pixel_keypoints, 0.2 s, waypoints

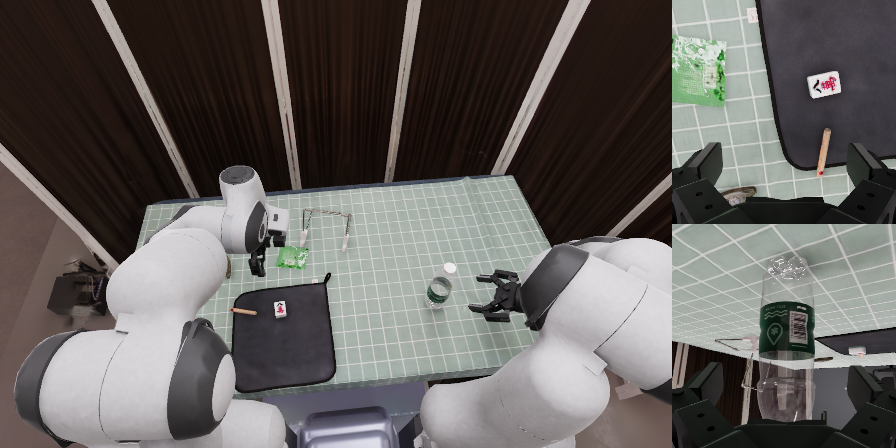R 380 187 1029, -77 0 63, -42 75 -51, 85. L -196 96 1027, 1 60 80, -4 80 -60, 85. Camera 1101, -2 -57 -82

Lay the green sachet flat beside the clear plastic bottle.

R687610496643581494635626498 L432502574436562568442518565
